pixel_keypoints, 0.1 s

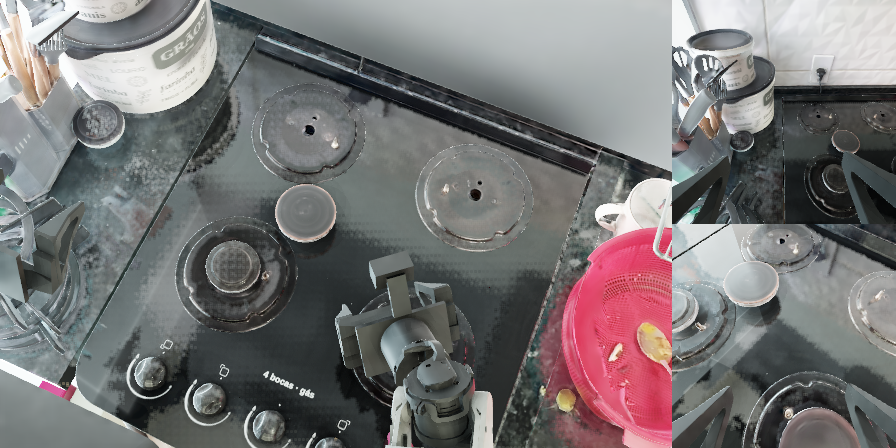R 56 94 968, -22 -39 89, 96 -26 13, 89. L -290 -26 779, 38 -64 66, 91 38 -15, 89. Camera 1013, 0 -38 -93

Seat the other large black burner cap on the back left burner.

R557582527474566517551496527 L127588500248490500157429500
